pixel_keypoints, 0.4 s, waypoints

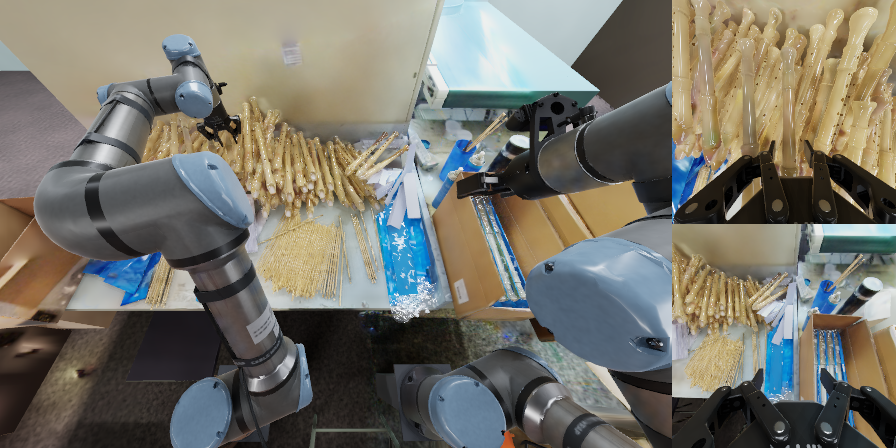R 297 -62 457, -1 9 100, 100 -2 2, 87. L -397 -304 818, -7 39 92, 93 -30 20, 48. Camera 761, 0 -54 -84

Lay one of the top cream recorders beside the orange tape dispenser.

R694428500616456500669454500 L380339507398378501390381511
